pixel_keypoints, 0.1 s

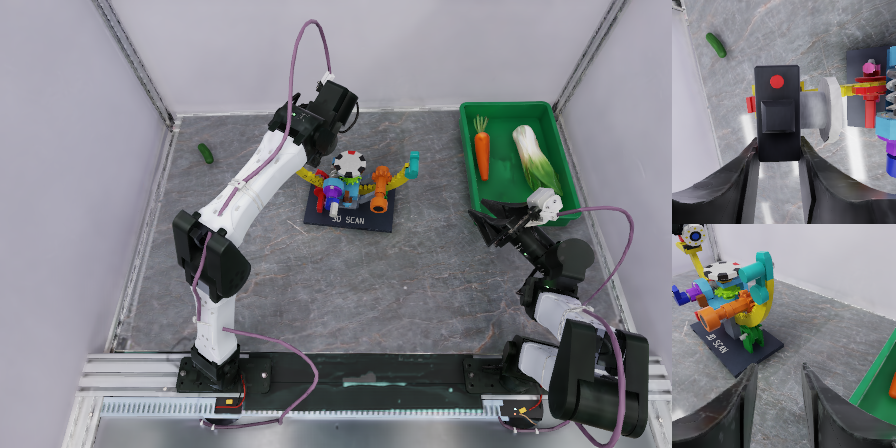R 293 -34 856, -64 -72 26, 77 -58 28, 33. L -86 -157 895, -24 -25 94, 86 39 33, 28. Camera 948, -4 -48 -88

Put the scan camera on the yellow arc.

R689540500636485501652465499 L462396486458389482444380486
